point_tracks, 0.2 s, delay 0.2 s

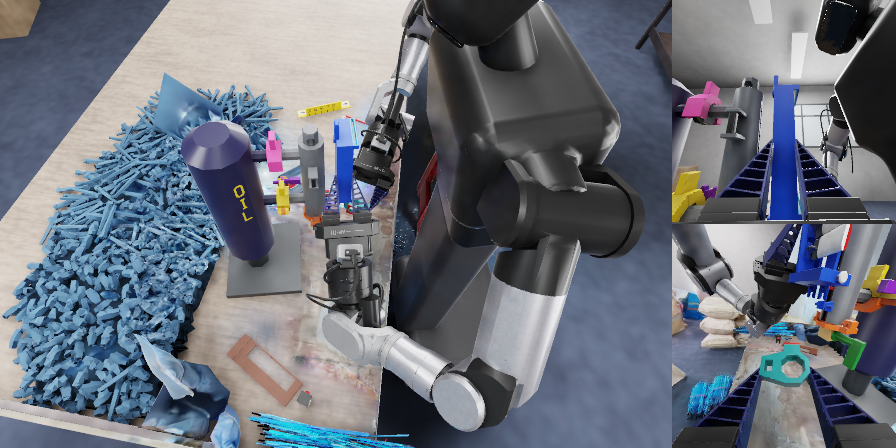R 50 -44 880, -30 81 -51, -94 -33 3, 56. L 16 -82 697, -5 -97 -22, 100 -6 4, 28. Camera 887, 0 -53 -85
0: (370.2, 167.7, 0.941)
1: (372.8, 210.4, 0.879)
2: (342.0, 199.7, 0.881)
10: (347.7, 242.2, 0.723)
11: (357.6, 178.9, 0.697)
12: (331.5, 180.5, 0.696)

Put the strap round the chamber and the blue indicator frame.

0: (370.2, 167.7, 0.942)
1: (364.4, 207.5, 0.879)
2: (350.3, 202.6, 0.880)
10: (342.2, 242.9, 0.723)
11: (344.5, 180.2, 0.697)
12: (333.7, 180.8, 0.696)
